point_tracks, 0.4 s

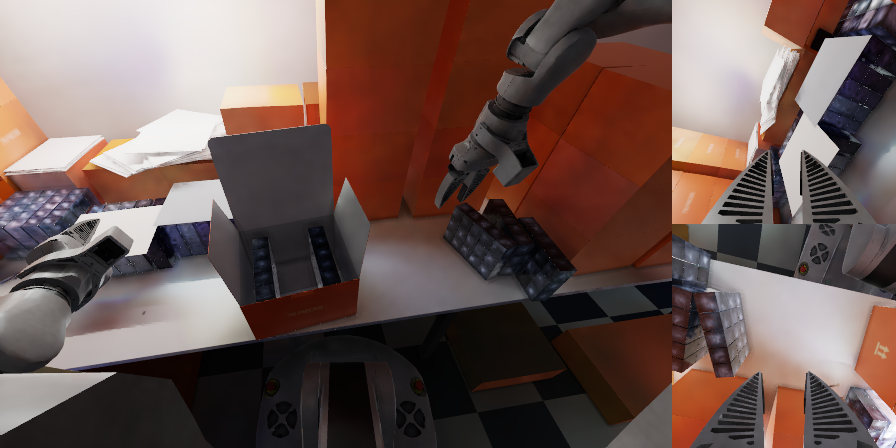R 278 -60 657, -7 55 83, -94 25 -24, 55. L -477 17 555, -41 -35 84, 45 73 52, 36. Base. Head 0 44. Camera 682, -1 -71 -70
0: (475.1, 162.6, 0.558)
1: (463.5, 195.7, 0.667)
2: (437.7, 202.9, 0.648)
10: (80.6, 259.0, 0.454)
11: (115.1, 241.7, 0.570)
12: (90.8, 222.3, 0.541)
base: (0.000, 0.000, 0.000)
head: (0.000, 0.772)

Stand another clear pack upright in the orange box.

0: (494.9, 168.0, 0.580)
1: (480.3, 199.0, 0.689)
2: (456.0, 206.8, 0.669)
10: (80.5, 258.9, 0.454)
11: (115.3, 241.7, 0.570)
12: (90.6, 222.1, 0.541)
